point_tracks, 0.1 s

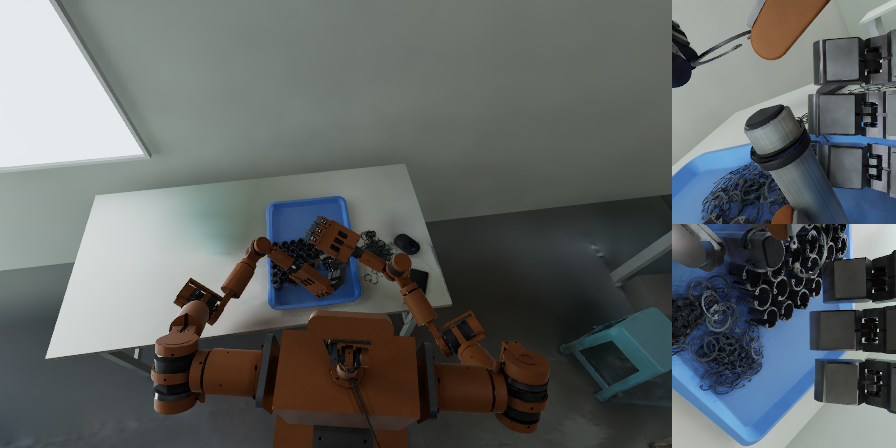R -56 105 1417, -3 33 94, 17 93 -32, 33, tips -132 -55 130, -137 -97 127, -108 -119 125, -86 -144 113. L -48 162 1503, 23 -74 63, 96 6 -28, 26, tips -135 63 125, -126 99 122, -98 121 122, -74 144 110. Camera 1399, 0 -56 -83
0: (321.9, 241.7, 1.304)
1: (321.0, 244.1, 1.425)
2: (323.1, 256.7, 1.408)
3: (-0.132, -0.055, 0.130)
4: (-0.137, -0.097, 0.127)
5: (-0.108, -0.119, 0.125)
6: (-0.086, -0.144, 0.113)
10: (317.0, 286.4, 1.427)
11: (329.8, 262.8, 1.496)
12: (319.5, 261.8, 1.509)
13: (-0.135, 0.063, 0.125)
14: (-0.126, 0.099, 0.122)
15: (-0.098, 0.121, 0.122)
16: (-0.074, 0.144, 0.110)

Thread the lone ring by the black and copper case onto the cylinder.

0: (322.1, 241.8, 1.306)
1: (321.2, 244.4, 1.428)
2: (323.2, 256.7, 1.411)
6: (-0.085, -0.144, 0.113)
10: (317.0, 286.4, 1.427)
11: (329.7, 262.8, 1.496)
12: (319.5, 261.8, 1.509)
13: (-0.134, 0.063, 0.126)
